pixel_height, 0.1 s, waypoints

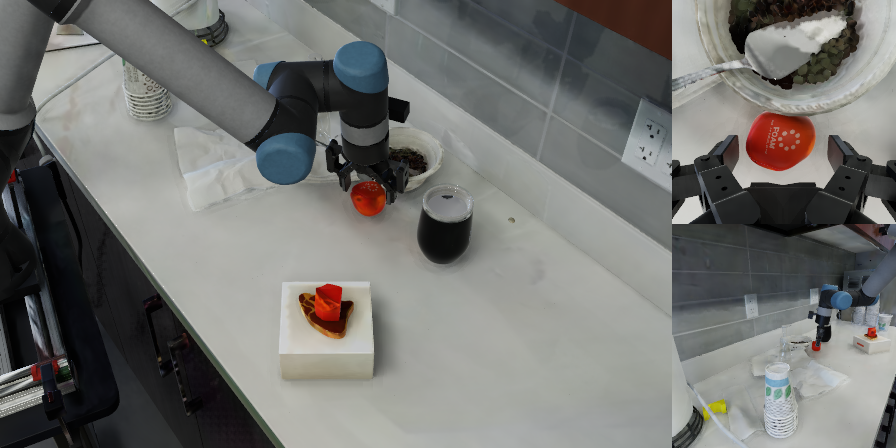R 59 876 977, 7 98 16, 91 0 -41, 73. Camera 925, 0 70 71, 100 0 0

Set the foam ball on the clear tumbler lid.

R368196035500500501500
